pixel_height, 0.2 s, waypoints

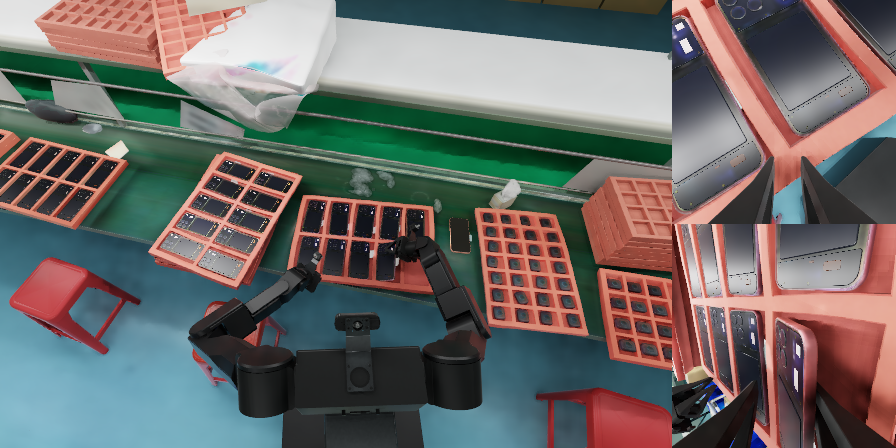R 192 1254 683, -68 68 27, 68 72 -11, 40. L -97 1271 592, 36 81 47, 79 1 -62, 19. Camera 1312, -1 84 54, 100 2 0

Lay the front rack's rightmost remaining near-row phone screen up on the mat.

R389247079503499501499 L317278030498500500501
